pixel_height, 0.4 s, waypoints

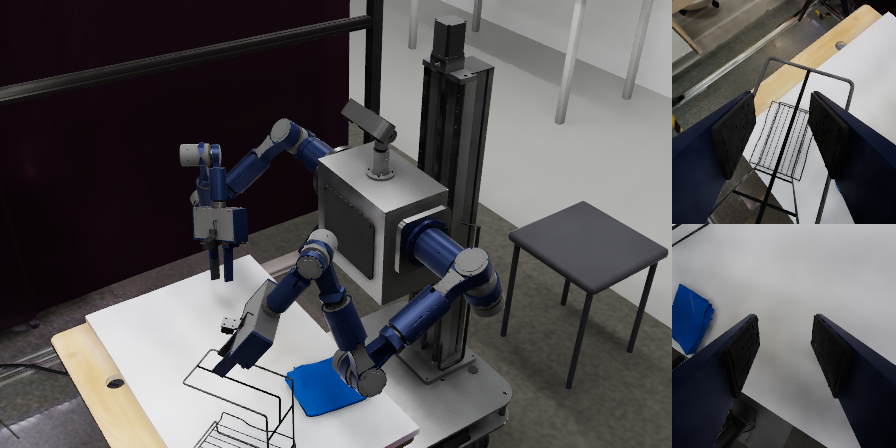R -287 1238 1582, 3 88 -47, -78 31 54, 40. L -218 1089 1121, -57 82 6, 11 0 99, 39. Base. Head 0 48. Camera 1402, 0 56 83, 100 0 0

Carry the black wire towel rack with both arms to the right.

R222275164 L223362313500500500500 B519503500 E500500
